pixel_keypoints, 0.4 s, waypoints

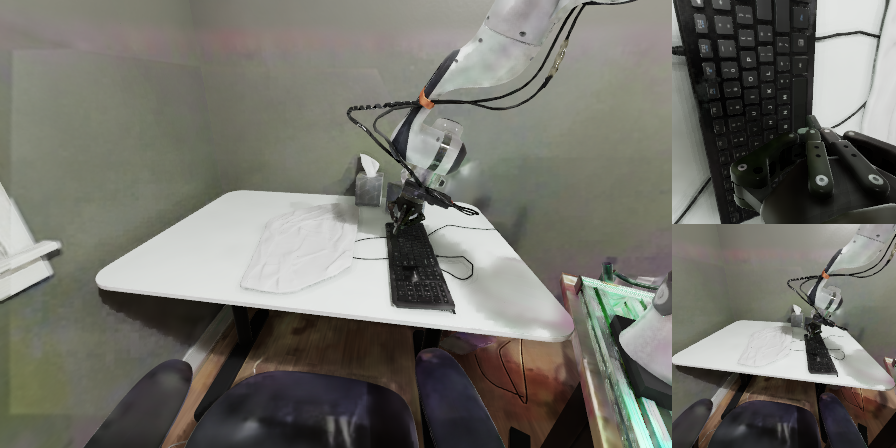R 192 21 871, -33 85 41, -94 -35 -2, 0. Camera 440, 1 -91 -42

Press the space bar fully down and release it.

R575468513562518516554513516
